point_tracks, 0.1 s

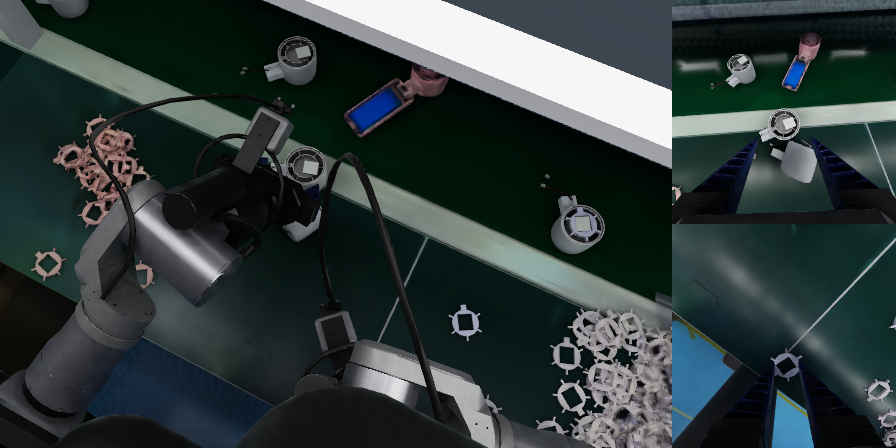R 26 230 776, -5 18 98, 95 -28 10, 36. L -65 -69 815, 35 -34 87, 87 46 -17, 81. Camera 839, 0 -34 -94
0: (364.7, 410.4, 0.658)
1: (335.4, 405.0, 0.773)
2: (375.5, 391.9, 0.779)
10: (247.6, 200.7, 0.711)
11: (320.9, 190.7, 0.807)
12: (258.4, 158.2, 0.824)

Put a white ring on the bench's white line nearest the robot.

0: (358.1, 411.4, 0.674)
1: (334.5, 404.3, 0.790)
2: (365.9, 393.4, 0.794)
10: (248.4, 199.6, 0.710)
11: (322.1, 189.7, 0.806)
12: (259.1, 156.9, 0.823)
